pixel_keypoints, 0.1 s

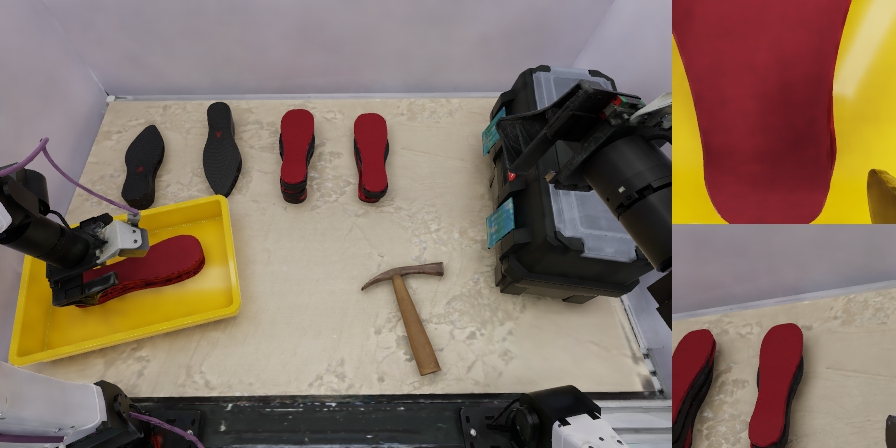R 233 -109 425, -17 -79 58, 95 3 32, 90. L -436 96 673, 15 42 89, 34 82 -45, 80. Camera 694, 0 -49 -87

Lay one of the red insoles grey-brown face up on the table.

R766478500665347500740364500 L204545507262621504259543507
